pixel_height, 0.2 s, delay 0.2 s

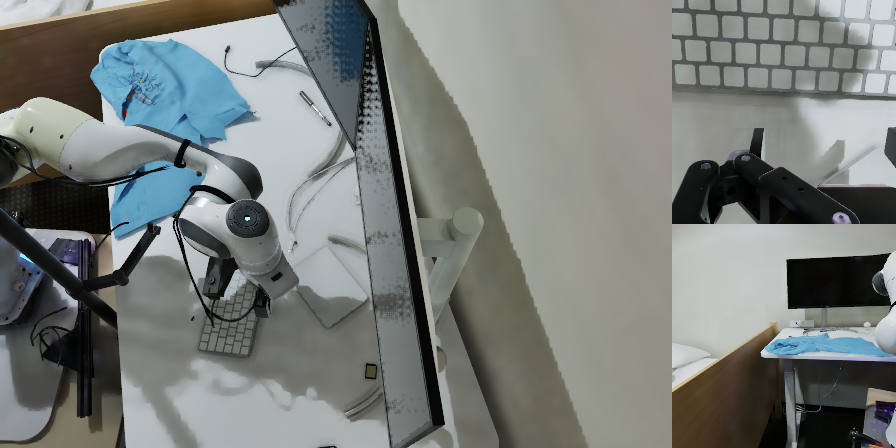R -152 1112 411, -1 100 0, 8 0 100, 88. Camera 1156, -1 89 46, 100 1 0

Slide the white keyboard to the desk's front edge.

R269299000500505500499
